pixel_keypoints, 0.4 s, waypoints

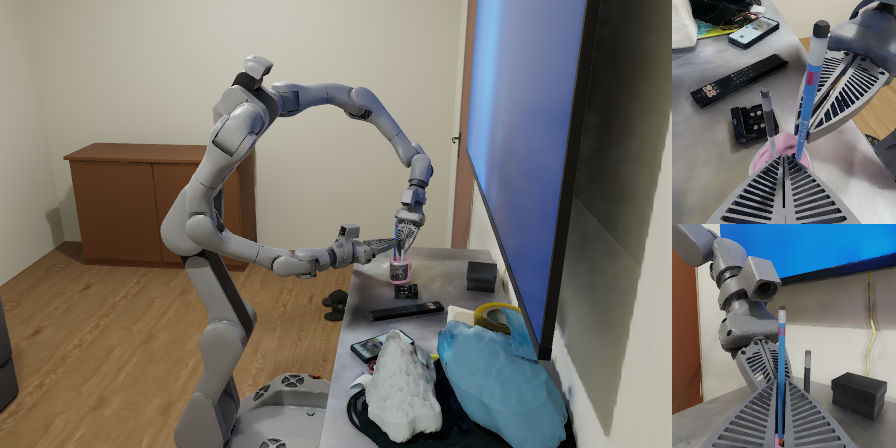R 190 62 2010, 85 -17 50, 53 30 -80, 6. L 222 98 2039, -26 91 -33, -92 -13 37, 0. Base. Camera 887, 0 -94 -34

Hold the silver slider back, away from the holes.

R527540500555529497557531501 L572496501561542502568544500 B500500500
